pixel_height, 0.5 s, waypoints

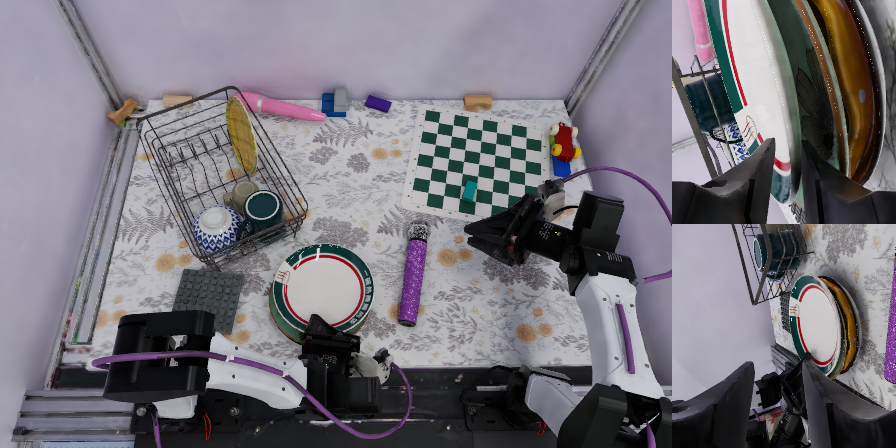R 253 759 424, -73 35 58, 35 93 -12, 36. L -23 917 309, 14 50 86, -4 87 -50, 17. Camera 979, 1 87 50, 100 -1 0

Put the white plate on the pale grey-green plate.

R475233220500500500501 L311340079498501501499
